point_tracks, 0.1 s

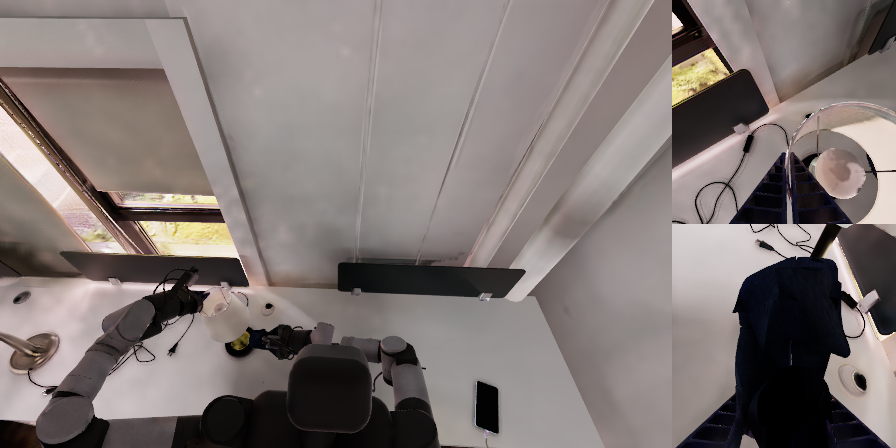R -272 471 1182, -83 19 52, 3 -93 38, 54. L -458 245 1035, 33 -5 94, 84 46 -27, 6. Camera 1293, 0 -68 -73
0: (291.0, 341.0, 1.119)
1: (267.7, 350.3, 1.168)
2: (269.8, 330.6, 1.196)
10: (178.6, 303.4, 0.922)
11: (209.6, 295.1, 1.032)
12: (204.3, 291.3, 1.039)

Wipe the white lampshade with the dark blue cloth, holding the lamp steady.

0: (296.4, 342.5, 1.131)
1: (274.5, 348.2, 1.188)
2: (276.6, 339.1, 1.208)
10: (179.0, 303.8, 0.923)
11: (209.6, 295.4, 1.033)
12: (205.6, 292.4, 1.038)
